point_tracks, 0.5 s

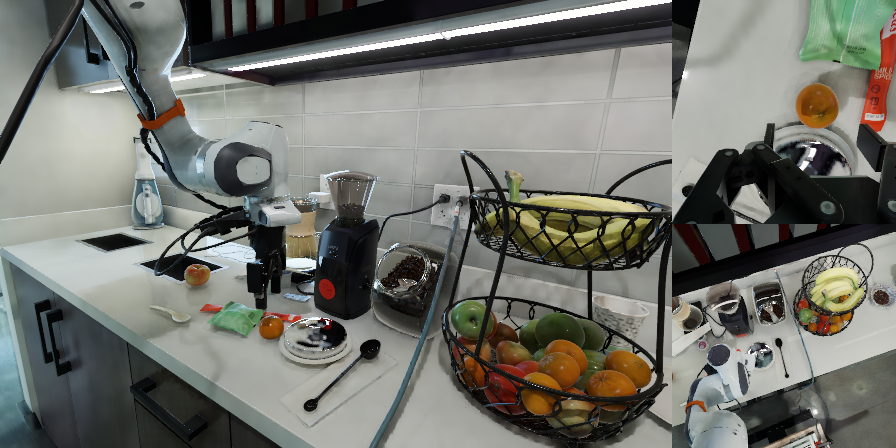R -139 155 682, -2 97 22, 20 -21 96, 72. Camera 402, 3 -97 -22
0: (267.8, 242.9, 0.656)
1: (259.7, 308.5, 0.638)
2: (277.5, 289.4, 0.726)

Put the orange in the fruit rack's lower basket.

0: (270.2, 244.3, 0.669)
1: (262.2, 308.6, 0.651)
2: (278.8, 290.0, 0.739)
